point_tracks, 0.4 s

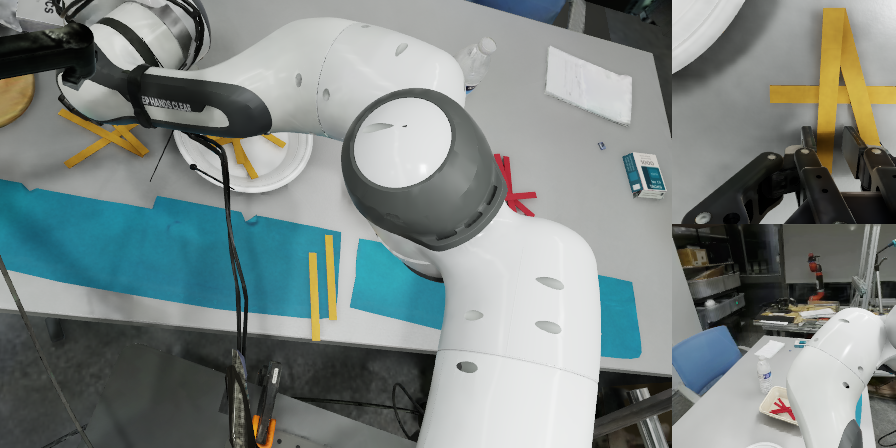R -354 -172 917, -31 37 87, -63 60 -49, 27. Camera 865, 31 -36 -88
0: (103.9, 64.5, 0.812)
1: (118.4, 104.1, 0.928)
2: (93.2, 119.8, 0.905)

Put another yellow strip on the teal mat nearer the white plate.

0: (103.9, 63.7, 0.813)
1: (117.4, 103.5, 0.928)
2: (93.8, 118.1, 0.907)
